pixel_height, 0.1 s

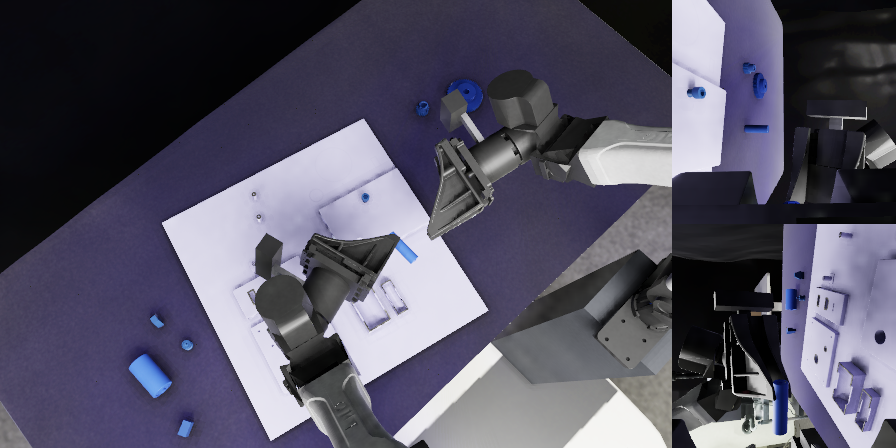R 137 734 219, -85 23 -48, 16 97 17, 41. L 75 743 201, 50 19 85, 13 -98 14, 12. Camera 880, 0 95 30, 100 0 0

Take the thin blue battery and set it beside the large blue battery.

R431222133534492481499 L354279131480502521488
